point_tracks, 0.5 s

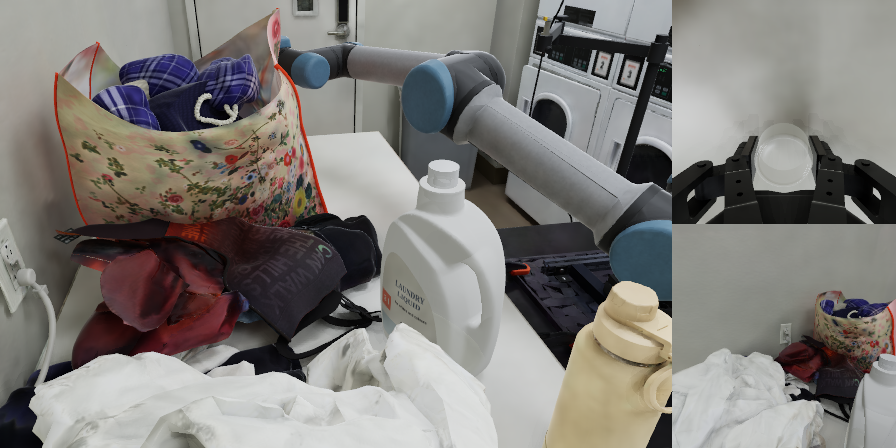R -145 -171 1342, 0 87 50, -63 -38 67, 40. Camera 551, 0 -87 -50
0: (278.1, 113.9, 1.282)
1: (287.1, 162.0, 1.322)
2: (274.4, 155.2, 1.362)

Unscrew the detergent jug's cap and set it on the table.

0: (277.8, 115.5, 1.284)
1: (282.5, 161.2, 1.337)
2: (278.2, 158.9, 1.351)
